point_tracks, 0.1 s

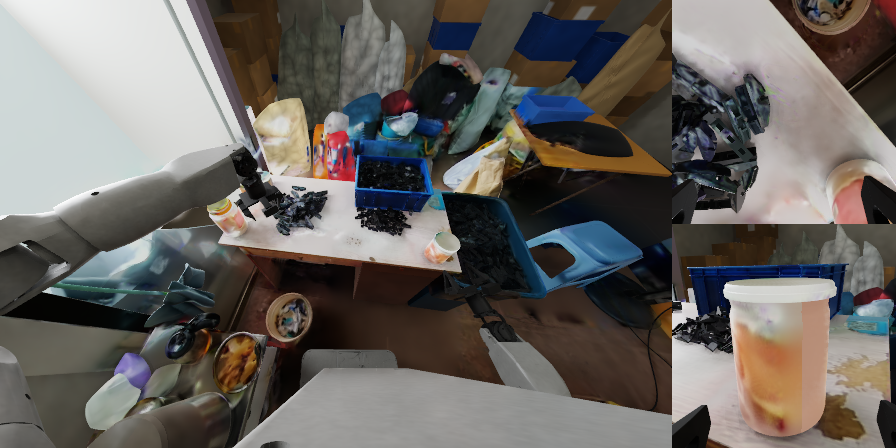R 439 167 683, -29 -83 48, 96 -25 16, 89. L -253 -47 679, 0 59 81, -78 50 -36, 90. Camera 715, -1 -57 -82
0: (478.5, 303.9, 0.626)
1: (443.9, 274.2, 0.674)
2: (469.5, 265.7, 0.692)
10: (254.1, 186.2, 0.581)
11: (251.5, 218.6, 0.659)
12: (279.5, 204.0, 0.699)

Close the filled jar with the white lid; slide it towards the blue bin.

0: (480.5, 308.8, 0.620)
1: (445.1, 278.9, 0.668)
2: (470.7, 269.6, 0.687)
10: (254.3, 186.1, 0.582)
11: (251.6, 218.6, 0.659)
12: (279.6, 203.9, 0.699)
